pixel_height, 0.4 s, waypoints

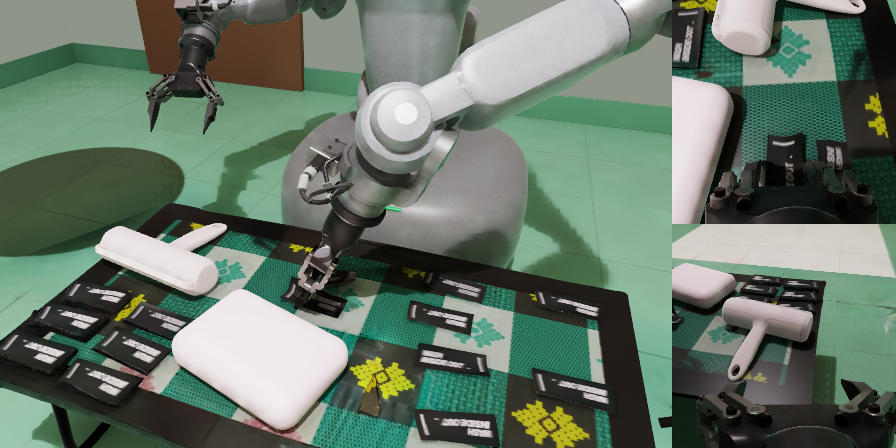R -286 358 858, -10 59 -80, -99 0 12, 97. L -43 478 554, -38 91 15, 38 0 92, 48. Camera 490, 0 55 84, 100 0 0

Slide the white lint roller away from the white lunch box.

L307293012499501500501
